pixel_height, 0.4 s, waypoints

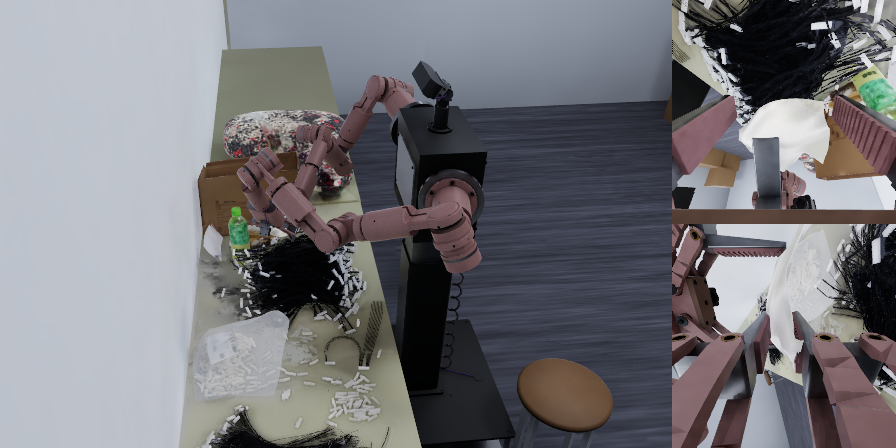R -141 1071 1556, -32 51 -80, 19 86 47, 17. L -164 1092 1537, 18 87 46, -93 0 38, 80. Camera 1343, 0 56 83, 100 0 0

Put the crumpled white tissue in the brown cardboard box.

R288204308507509492483 L272251244501518505501
